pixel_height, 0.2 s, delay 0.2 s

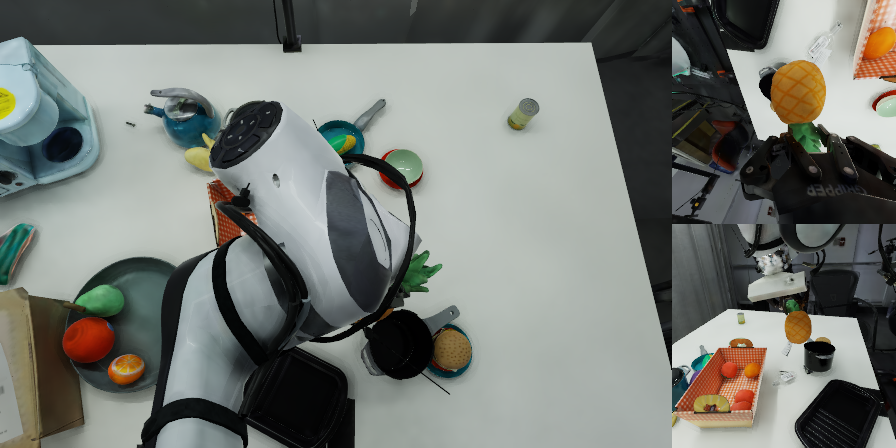R 91 552 89, 46 87 -18, -4 22 98, 48. Camera 782, 0 96 29, 100 0 0

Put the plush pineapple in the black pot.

R442342208515530459460
